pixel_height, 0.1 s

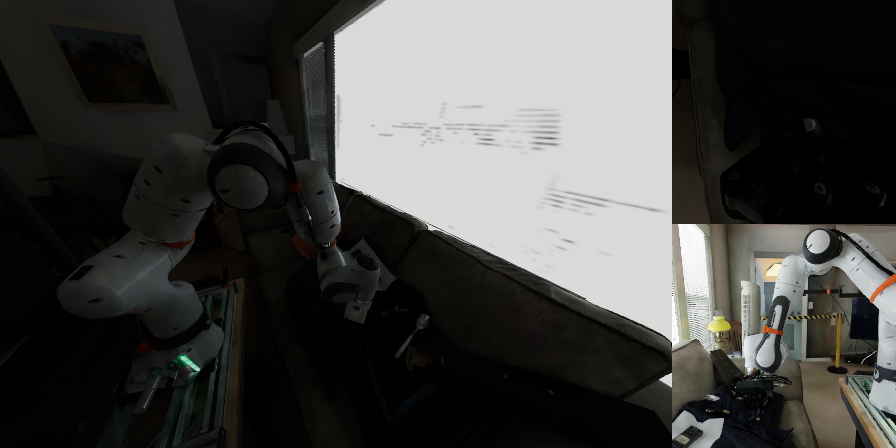R 65 705 467, -8 99 7, 89 4 45, 17. Camera 794, 0 48 88, 100 0 0

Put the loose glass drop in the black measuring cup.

R353325096500495499483
